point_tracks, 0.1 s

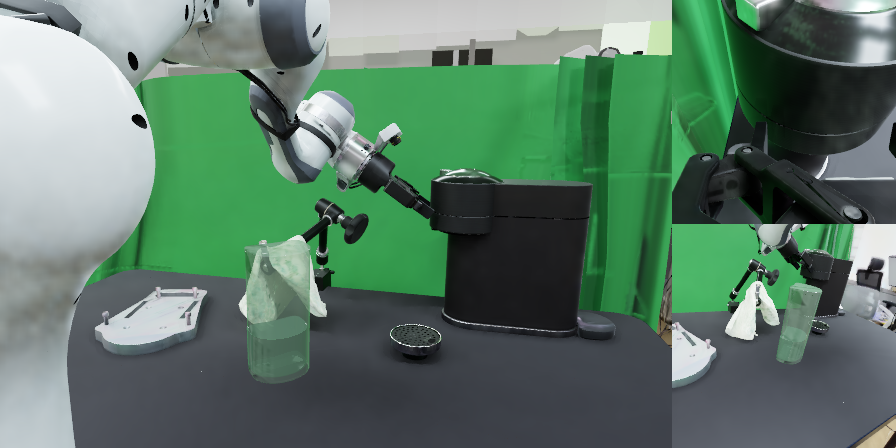R 195 -25 911, 81 58 -5, -18 17 -97, 83. Camera 388, 0 -98 -20
0: (383.6, 177.5, 0.917)
1: (431.0, 208.0, 0.961)
2: (432.2, 215.5, 0.861)

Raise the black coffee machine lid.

0: (389.5, 178.6, 0.910)
1: (436.5, 208.9, 0.957)
2: (438.9, 217.5, 0.857)
